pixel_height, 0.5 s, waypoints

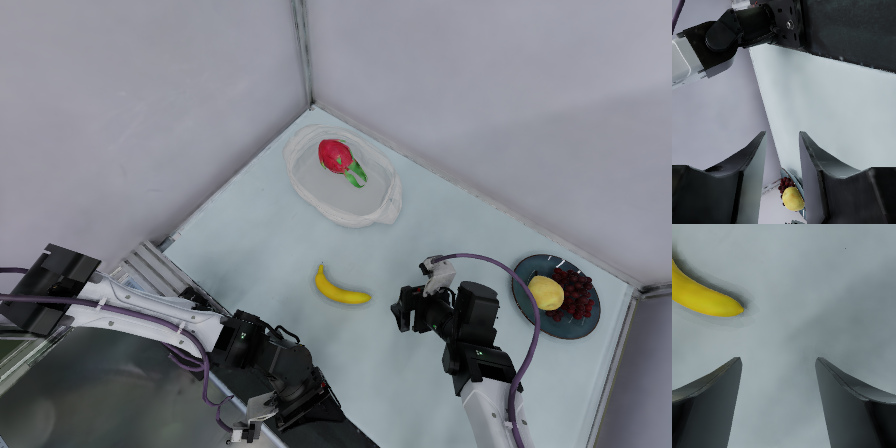R 166 662 94, -34 72 61, 94 25 24, 62. L -3 620 -111, 47 50 -73, -27 87 42, 28. Camera 751, 0 91 41, 100 0 0

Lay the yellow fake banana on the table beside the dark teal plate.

R358296090517413481511 L334413131500500500501
